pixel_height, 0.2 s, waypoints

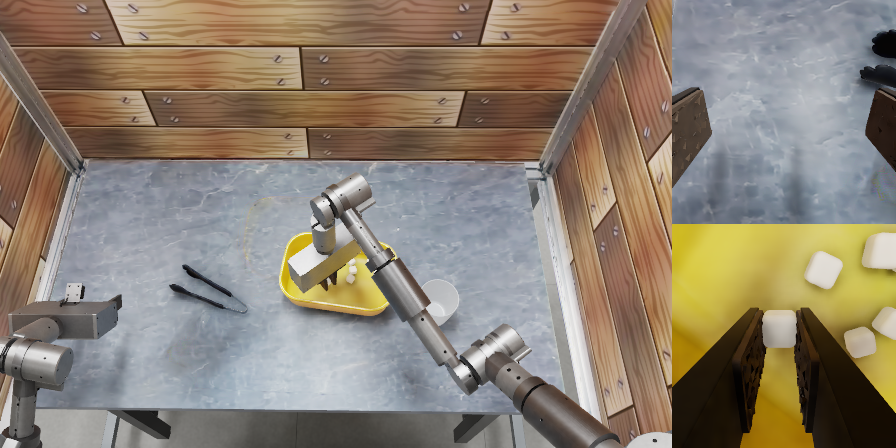R -31 1144 499, 1 100 -1, 79 0 61, 14. L -478 1041 412, 2 81 59, 100 -1 -1, 78. Camera 1188, -1 87 49, 100 1 0

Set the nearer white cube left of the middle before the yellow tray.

R328278087500485500496 L094303145500500500500
